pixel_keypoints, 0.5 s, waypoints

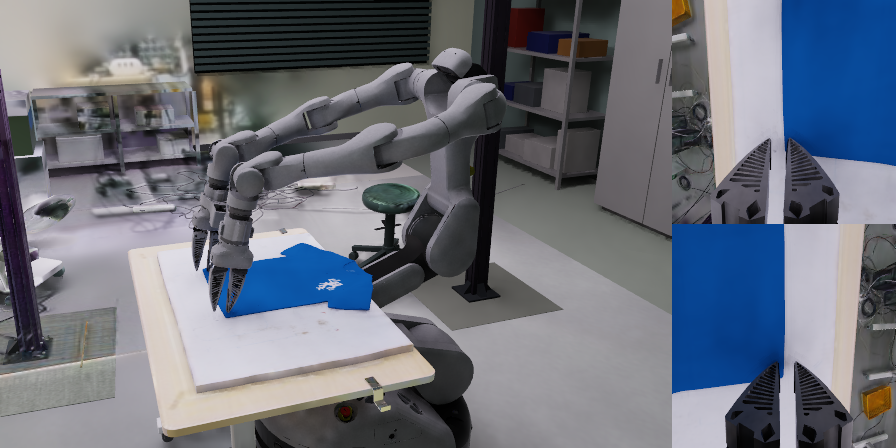R -385 121 1956, -23 94 26, -91 -11 -41, 26. L -290 207 1710, -22 94 25, 91 11 40, 28. Camera 828, 0 -94 -34

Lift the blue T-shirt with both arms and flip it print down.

R376510503373568500366568505 L396563504392628501383628507
